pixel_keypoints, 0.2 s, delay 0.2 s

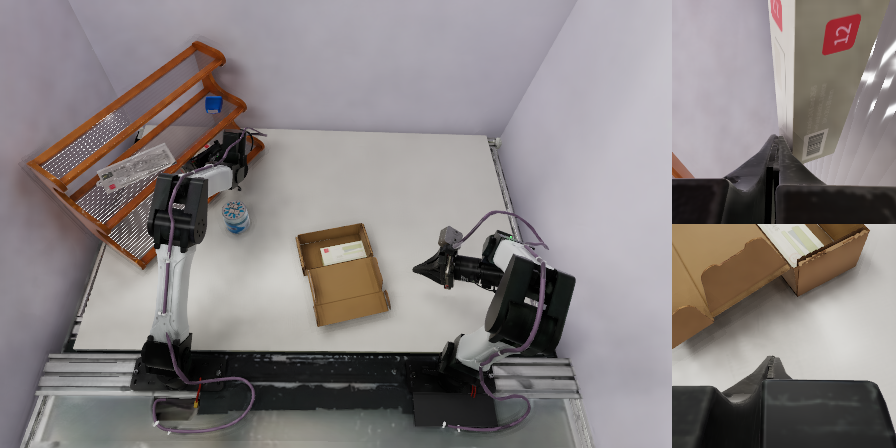R 197 108 980, -92 -12 37, 31 -80 51, 0. L -423 -171 1144, -79 -29 54, 22 69 69, 0. Camera 969, 5 -52 -85

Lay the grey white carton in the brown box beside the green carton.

R633579500580572500582561500 L377421503352410503349402503
